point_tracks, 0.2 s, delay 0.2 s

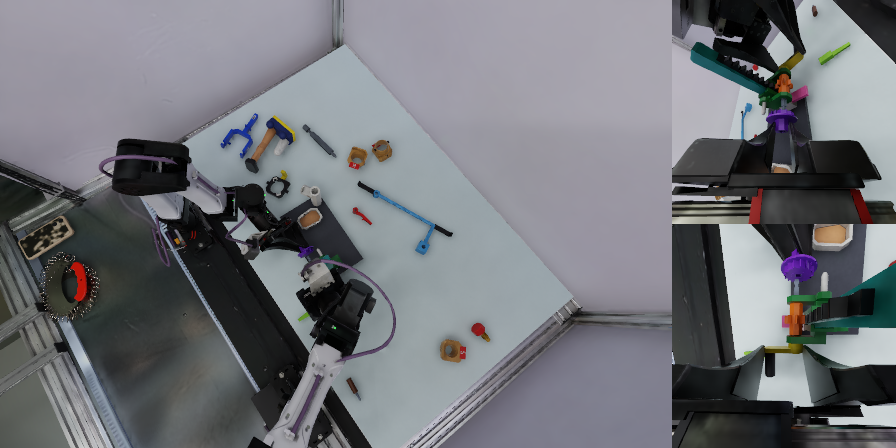R -40 180 856, -40 -36 84, 84 -52 18, 60. L -97 65 891, 67 74 -3, -59 55 59, 20. Camera 955, 0 -26 -97
0: (339.6, 318.9, 0.755)
1: (308.3, 299.9, 0.849)
2: (333.6, 283.3, 0.863)
10: (272.0, 215.3, 0.894)
11: (297.0, 251.1, 0.902)
12: (304.6, 243.8, 0.879)

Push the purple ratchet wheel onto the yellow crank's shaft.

0: (339.6, 318.9, 0.755)
1: (310.2, 298.7, 0.850)
2: (331.7, 284.6, 0.862)
10: (272.1, 216.5, 0.895)
11: (298.3, 251.1, 0.900)
12: (303.3, 246.4, 0.884)
